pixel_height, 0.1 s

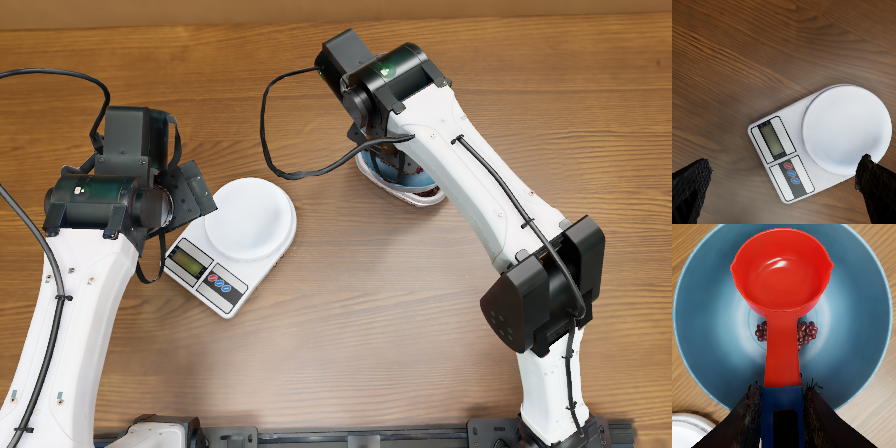R 80 714 373, 20 94 26, 84 -2 -55, 21. L -241 691 271, -18 92 36, 89 0 46, 88. Camera 897, -1 94 34, 100 1 0

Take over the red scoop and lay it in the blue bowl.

R397150172501500501479 L159208206500500500501
